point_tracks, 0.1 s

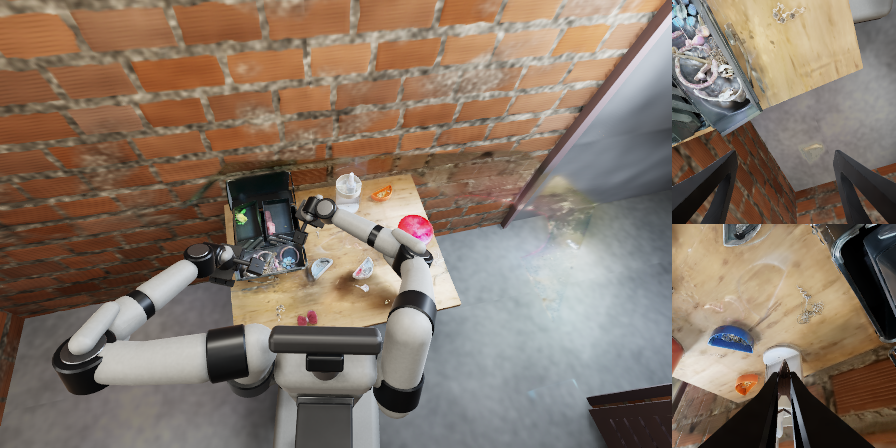R -65 -11 1246, 14 26 96, -89 -39 24, 9. L -305 148 1048, -2 52 86, -19 84 -51, 69. Camera 1267, 1 -52 -85
0: (310.4, 210.7, 1.131)
1: (321.2, 222.3, 1.242)
2: (314.1, 219.2, 1.249)
10: (222.8, 256.1, 0.945)
11: (227.8, 287.9, 1.025)
12: (238.0, 260.5, 1.070)

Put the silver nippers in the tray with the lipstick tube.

0: (298.8, 207.9, 1.116)
1: (307.5, 216.3, 1.233)
2: (301.3, 215.2, 1.235)
10: (222.8, 256.1, 0.945)
11: (227.7, 288.0, 1.025)
12: (238.1, 260.3, 1.071)
